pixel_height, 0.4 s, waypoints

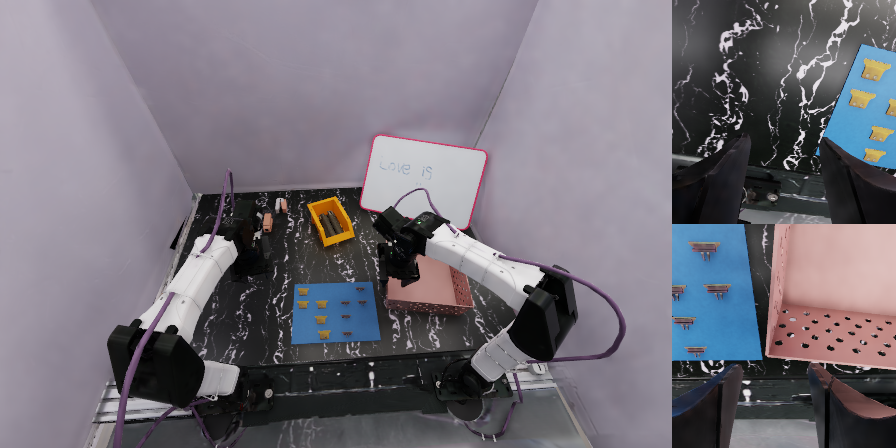R 171 686 371, -2 98 21, 100 2 4, 49. L -210 663 374, -10 95 30, 96 2 27, 50. Camera 826, 1 76 64, 100 -1 0

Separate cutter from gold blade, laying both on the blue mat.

R414273161511497498501 L257275164500500500501
